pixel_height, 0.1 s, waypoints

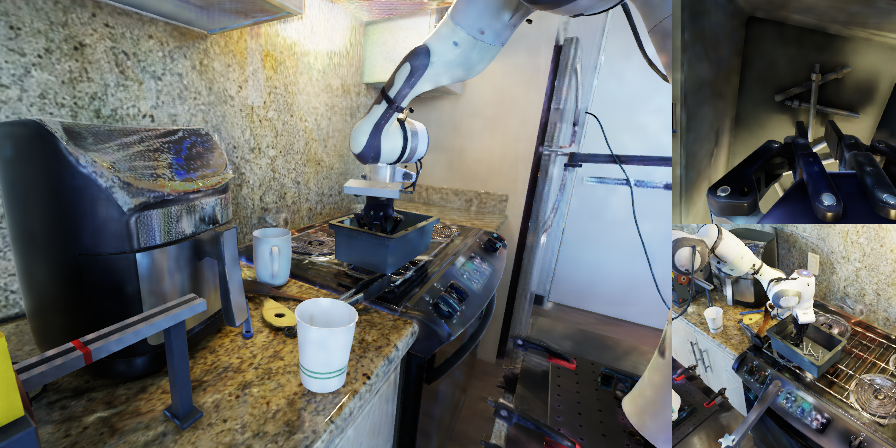R 120 275 840, 1 100 -2, -89 1 45, 20. Camera 319, 1 25 97, 100 -3 0

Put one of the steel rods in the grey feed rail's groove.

R377249032502502501499
